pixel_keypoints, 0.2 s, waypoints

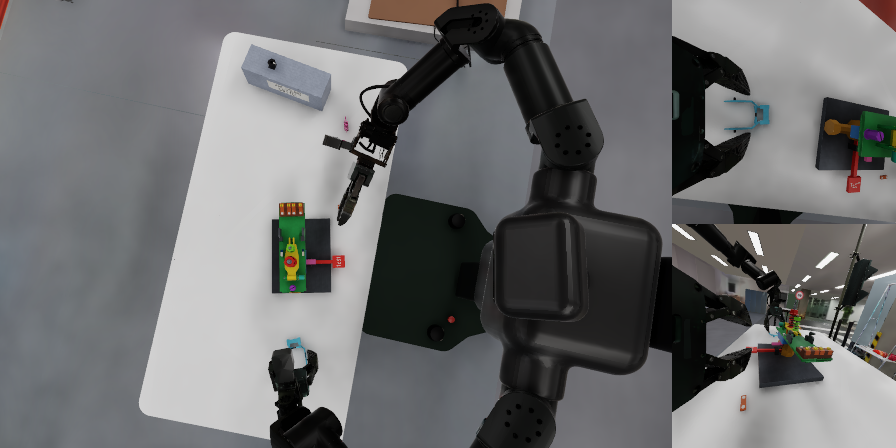R 13 -7 1084, -39 90 20, -5 -24 97, 44. L -120 375 1149, -6 -25 97, 98 -17 1, 73. Camera 1193, 1 -11 -99

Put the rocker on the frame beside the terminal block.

R522436500 L458731502477687502442696502
